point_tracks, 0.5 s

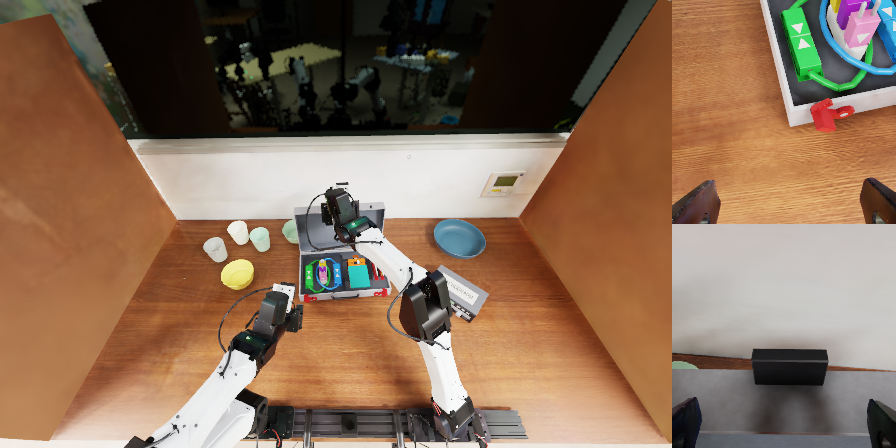R 11 -61 888, -6 -36 93, 100 -8 4, 75. L -143 255 798, 11 -8 99, 99 9 -10, 65. Camera 878, -2 -68 -74
0: (342.0, 218.2, 0.776)
1: (325.4, 207.4, 0.886)
2: (352.8, 205.4, 0.890)
10: (276.3, 324.7, 0.679)
11: (303.0, 308.3, 0.793)
12: (276.1, 304.8, 0.802)

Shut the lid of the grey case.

0: (342.1, 214.9, 0.802)
1: (325.9, 204.8, 0.912)
2: (352.7, 202.8, 0.916)
10: (276.2, 324.7, 0.679)
11: (302.8, 308.4, 0.793)
12: (276.2, 304.9, 0.802)
